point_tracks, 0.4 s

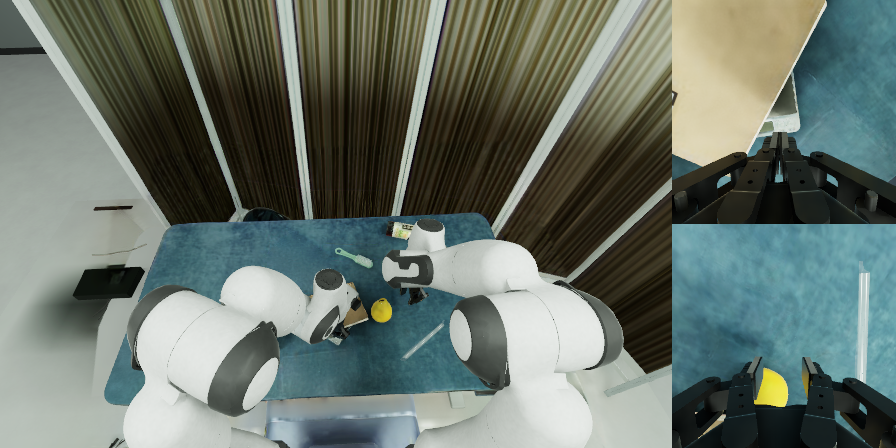R 239 240 1087, -3 73 69, 49 61 -62, 36. L -9 349 1049, 2 65 76, 74 50 -45, 1. Camera 1099, -1 -64 -77
0: (414.7, 273.4, 1.004)
1: (402.4, 289.5, 1.104)
2: (412.9, 302.0, 1.070)
10: (332.1, 316.0, 0.958)
11: (335.7, 334.5, 1.044)
12: (330.9, 330.2, 1.053)

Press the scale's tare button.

0: (430.1, 300.7, 0.971)
1: (416.3, 312.6, 1.075)
2: (428.4, 325.8, 1.044)
10: (337.2, 321.5, 0.953)
11: (339.8, 338.7, 1.042)
12: (334.6, 335.2, 1.049)
